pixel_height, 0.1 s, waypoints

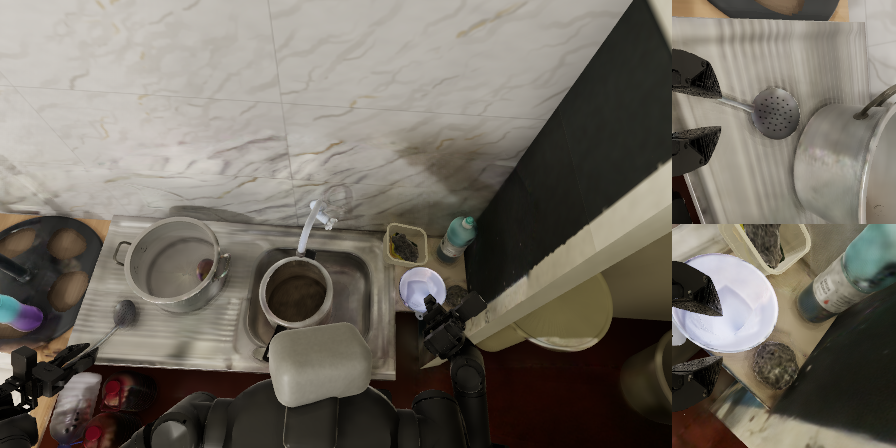R 334 1178 333, 22 82 53, 66 28 -70, 41. L -688 1217 210, 30 67 68, 93 -6 -36, 27. Camera 1280, 2 89 46, 100 -2 0

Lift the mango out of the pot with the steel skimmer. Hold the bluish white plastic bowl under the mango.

R439305100499502501499 L088349058499500500499
